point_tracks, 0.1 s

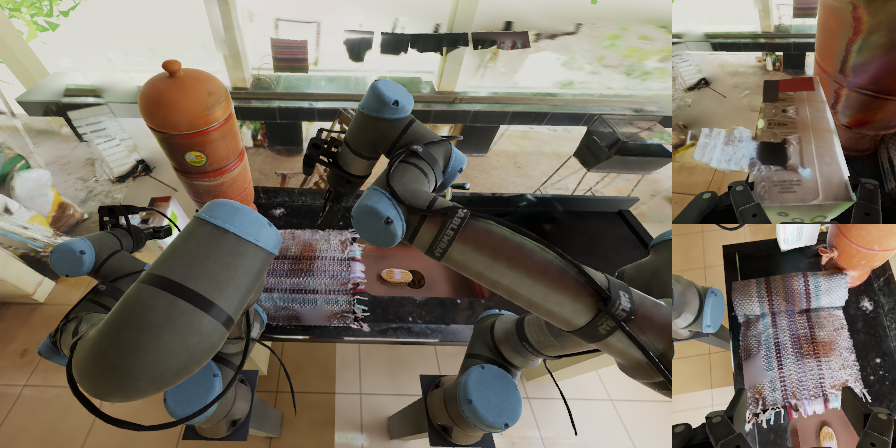R -30 -24 668, -38 53 75, 16 -77 62, 88. L -547 14 861, -7 -19 98, 100 -5 7, 71. Camera 894, 2 -63 -78
0: (343.4, 180.9, 0.577)
1: (318.6, 231.9, 0.634)
2: (327.1, 197.8, 0.701)
10: (131.0, 238.1, 0.743)
11: (171.6, 227.7, 0.864)
12: (140.4, 229.3, 0.858)

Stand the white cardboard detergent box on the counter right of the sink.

0: (343.4, 180.9, 0.577)
1: (318.6, 231.9, 0.635)
2: (327.1, 197.8, 0.702)
10: (125.7, 236.9, 0.730)
11: (160.8, 226.8, 0.849)
12: (142.9, 227.7, 0.845)
